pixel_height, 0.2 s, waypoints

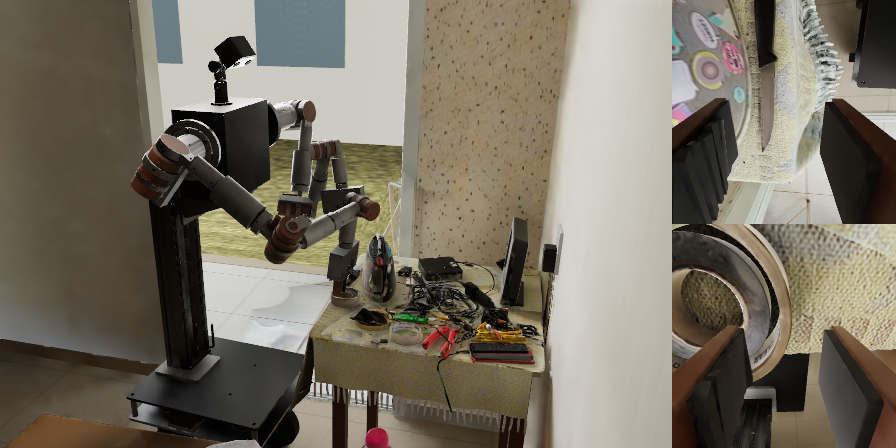R 10 818 1658, -13 99 1, -34 -3 -94, 30. L 39 729 1945, 14 98 -15, -93 18 33, 36. Camera 876, 0 34 94, 100 0 0

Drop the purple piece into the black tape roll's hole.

R338279100498500487501 L347229147500500500499
